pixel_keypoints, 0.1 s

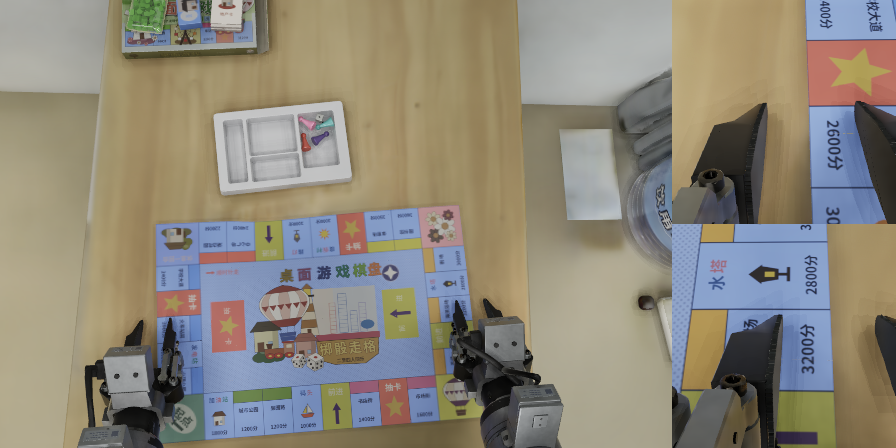R 179 109 837, -7 -57 82, 100 -6 4, 37. L -233 132 819, -8 -61 79, 100 -7 5, 37. Camera 850, 4 -20 -98

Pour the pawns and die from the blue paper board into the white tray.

R658726491609625492656620493 L305769491345650492297655492
